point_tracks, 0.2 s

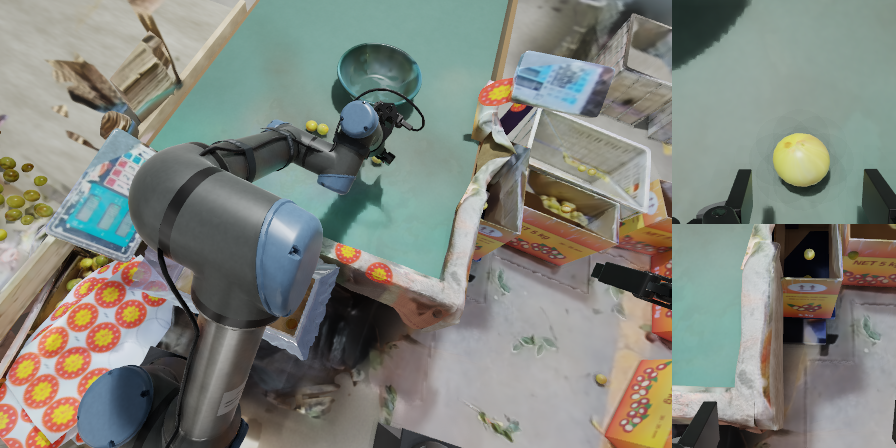R 412 80 459, 5 -9 99, 94 33 -2, 87. L 120 -211 959, 25 1 97, 76 62 -20, 58. Camera 1240, 9 -39 -91
0: (722.1, 310.6, 0.340)
1: (589.8, 268.1, 0.460)
2: (662.7, 293.2, 0.458)
10: (370.6, 142.6, 0.843)
11: (386.7, 160.6, 0.952)
12: (366.2, 145.3, 0.967)

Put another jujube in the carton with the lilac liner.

0: (722.2, 310.6, 0.340)
1: (589.8, 268.1, 0.460)
2: (662.7, 293.2, 0.458)
10: (370.6, 143.4, 0.849)
11: (386.5, 161.3, 0.957)
12: (366.2, 146.1, 0.973)
